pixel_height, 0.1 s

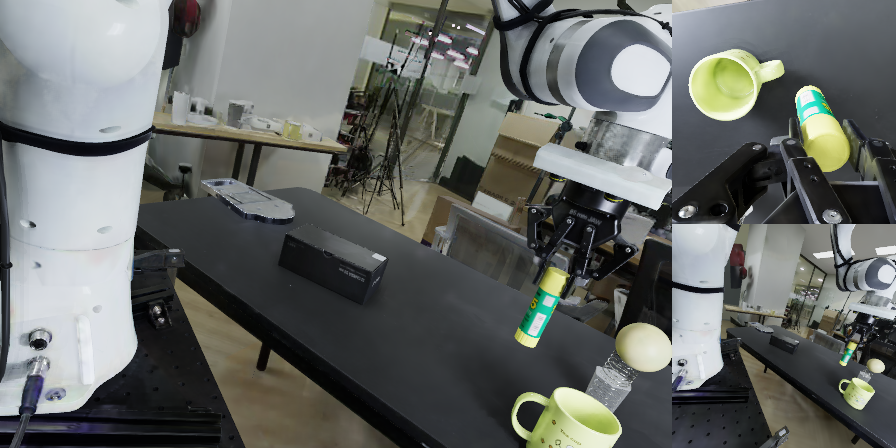R 364 200 541, 0 100 -2, -71 1 71, 32. Camera 430, 9 34 94, 96 -27 0

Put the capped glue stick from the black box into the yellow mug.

R582300226502499500468
